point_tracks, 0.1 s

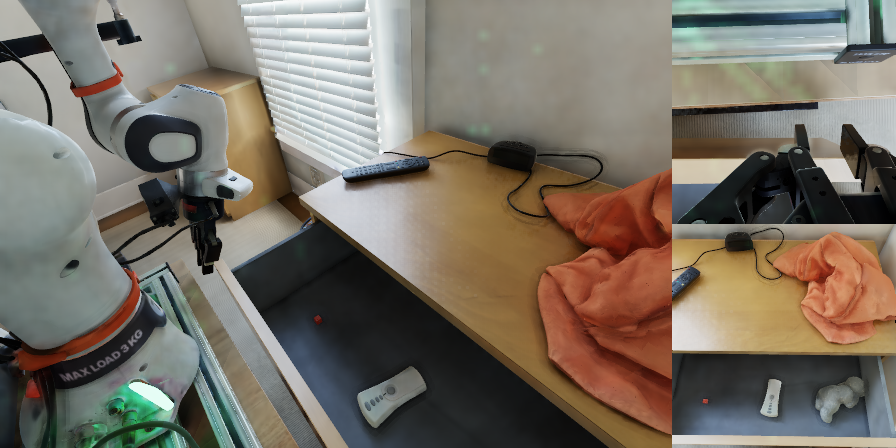R -275 85 689, -15 89 43, -57 -43 69, 31. Camera 432, -16 -77 -61
0: (204.1, 212.5, 0.638)
1: (208.8, 270.8, 0.671)
2: (201.6, 258.2, 0.707)

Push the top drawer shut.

0: (209.0, 225.8, 0.656)
1: (213.2, 281.9, 0.689)
2: (206.1, 269.3, 0.724)
